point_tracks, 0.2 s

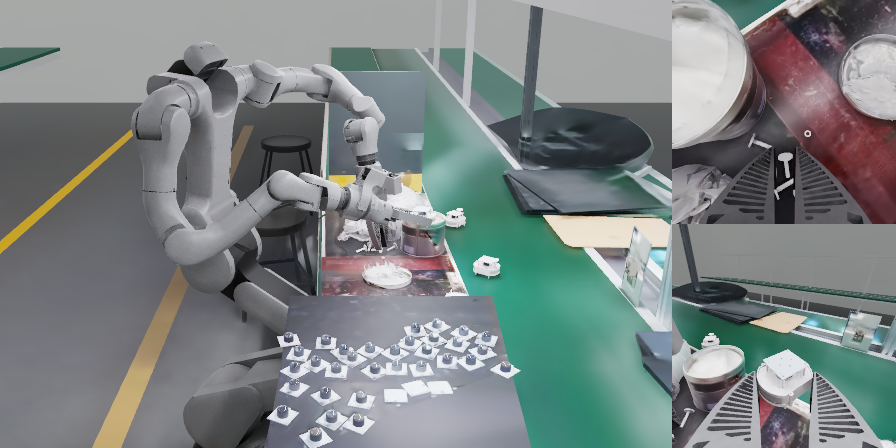R 216 -16 1935, 83 19 52, 47 24 -85, 71. L 132 58 2149, 18 96 21, -58 27 -76, 24. Camera 818, 0 -94 -34
0: (381.6, 209.0, 1.873)
1: (408.7, 214.1, 1.974)
2: (428.3, 222.2, 1.897)
10: (374.4, 203.9, 2.124)
11: (377.1, 246.0, 2.132)
12: (385.2, 241.6, 2.166)

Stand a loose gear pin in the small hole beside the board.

0: (381.6, 209.0, 1.873)
1: (411.1, 215.0, 1.964)
2: (425.8, 221.1, 1.906)
10: (374.7, 206.4, 2.127)
11: (377.3, 248.5, 2.135)
12: (385.5, 244.0, 2.169)
